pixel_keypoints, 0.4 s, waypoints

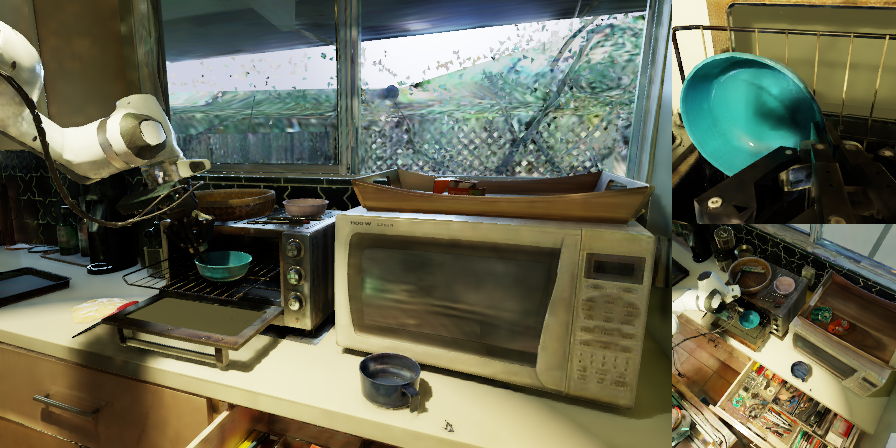R -292 71 902, 30 92 25, -90 18 40, 4. Camera 436, -1 -98 -19

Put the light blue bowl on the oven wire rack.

R349483516374557516368559514
